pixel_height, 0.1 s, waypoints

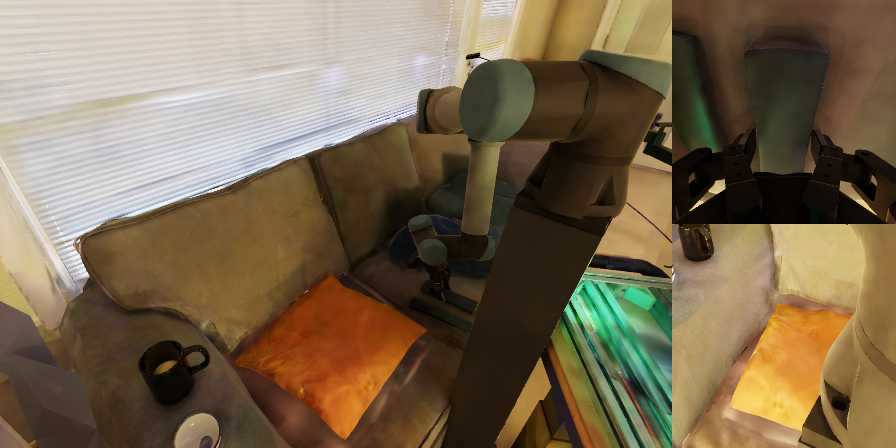R 386 868 887, 39 90 -17, 58 -10 81, 49. Camera 907, 0 55 84, 100 0 0

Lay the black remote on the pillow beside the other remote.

R444292039500498500465
